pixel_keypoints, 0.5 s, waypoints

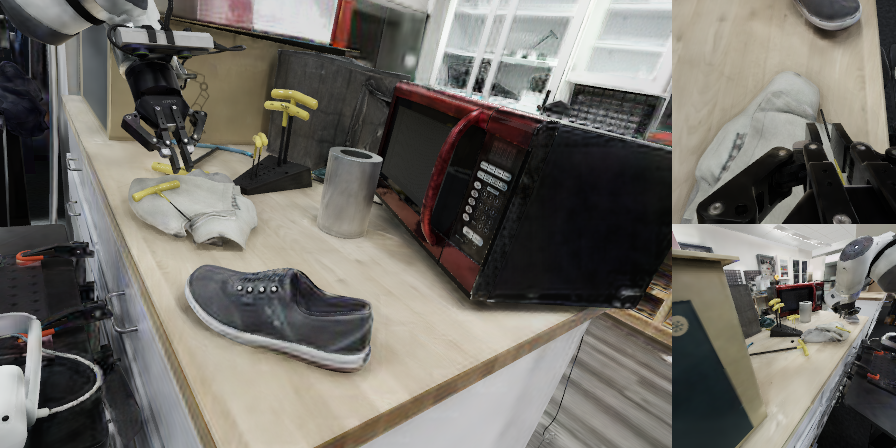R -246 -96 632, 36 93 -11, -75 22 -62, 16. Camera 307, 18 -91 -38

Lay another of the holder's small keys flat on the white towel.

R358284584378382588354386622
